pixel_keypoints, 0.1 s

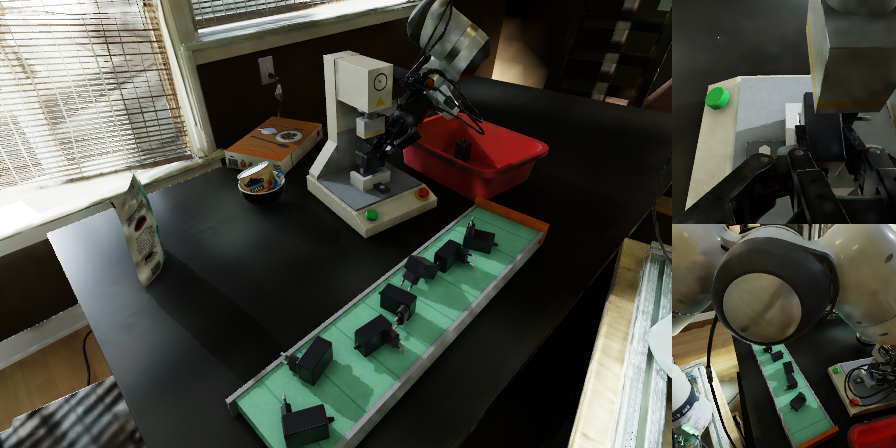R 102 -171 925, -62 78 5, -54 -47 70, 28. Camera 535, -4 -81 -59

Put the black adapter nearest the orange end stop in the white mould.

R570338500542399511537395490
